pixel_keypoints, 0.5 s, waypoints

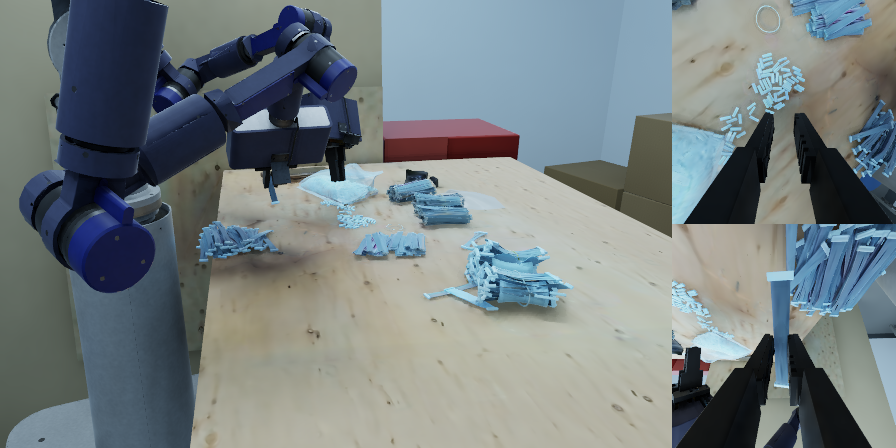R -109 -74 961, -20 55 81, -95 11 -30, 9. L 3 -95 1109, 13 99 -2, -56 6 -83, 15. Camera 365, 0 -94 -33

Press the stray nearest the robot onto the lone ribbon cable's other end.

R423364518426452498413455499 L498350497500443519506441515
